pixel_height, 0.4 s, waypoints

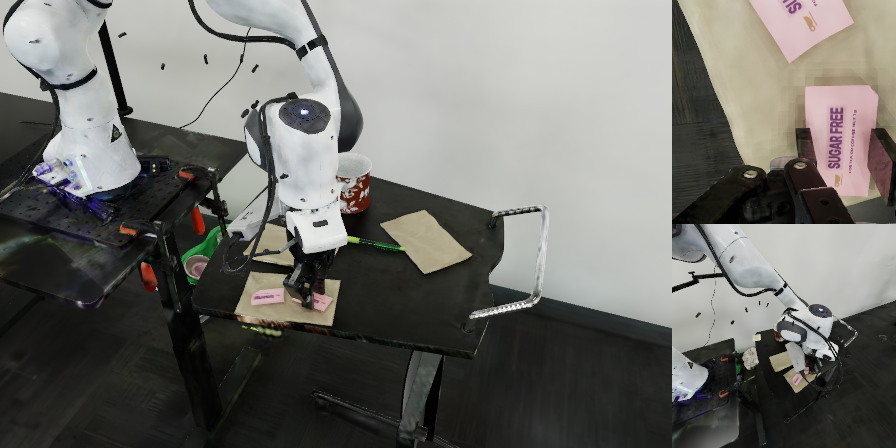R -39 688 663, 0 100 0, 45 0 89, 33. Camera 705, 0 63 78, 100 0 0

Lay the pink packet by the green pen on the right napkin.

R312296017501501500514
